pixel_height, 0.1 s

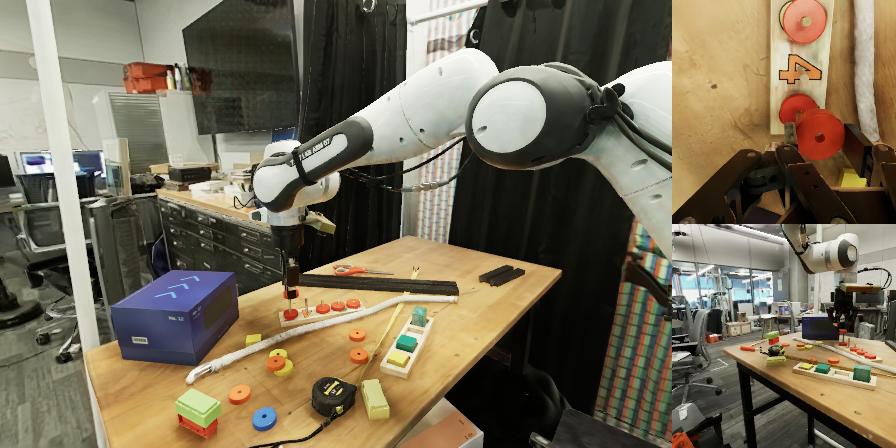R -119 348 722, 0 100 0, 27 0 -96, 35. Camera 432, -1 25 97, 100 3 0

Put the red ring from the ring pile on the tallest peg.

R289292076500500501465
